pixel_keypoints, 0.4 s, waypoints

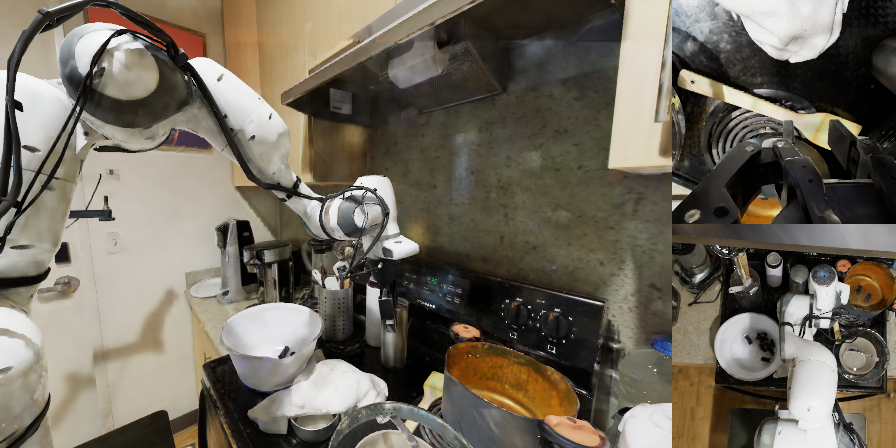R 131 235 634, 12 99 5, 29 -8 95, 28. Camera 502, -1 -99 -13

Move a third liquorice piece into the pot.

R477576571478651578489641552
